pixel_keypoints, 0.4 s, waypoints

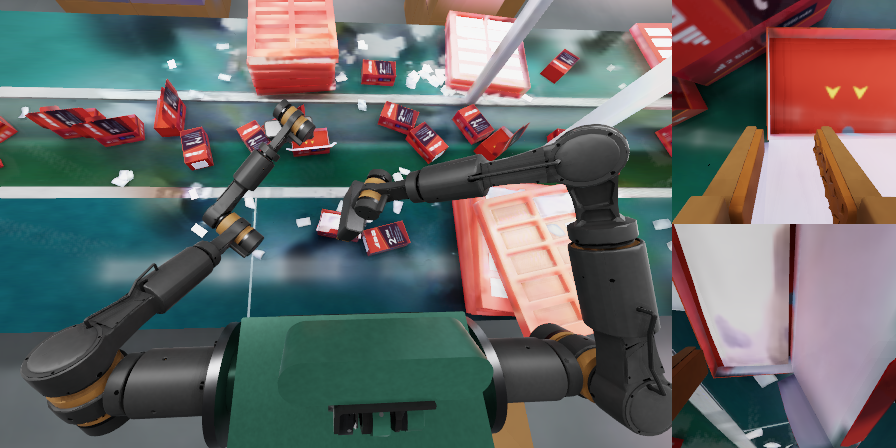R 18 3 776, -26 34 90, -16 91 -39, 72. L -149 -300 890, -6 -8 99, 99 -14 5, 22. Camera 857, 5 -31 -95

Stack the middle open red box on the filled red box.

R519469509509474508505513508 L452361520464374517450376517
